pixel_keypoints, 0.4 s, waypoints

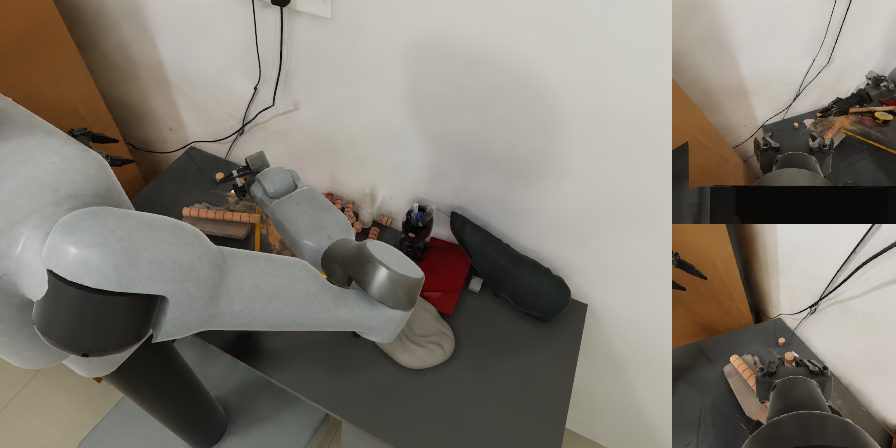R -250 -107 1133, -45 -12 89, 82 -45 35, 24. L -500 -172 1014, 61 -5 79, 65 61 -46, 89. Camera 898, 0 -62 -79

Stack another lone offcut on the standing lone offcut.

R395421559379425554390416551
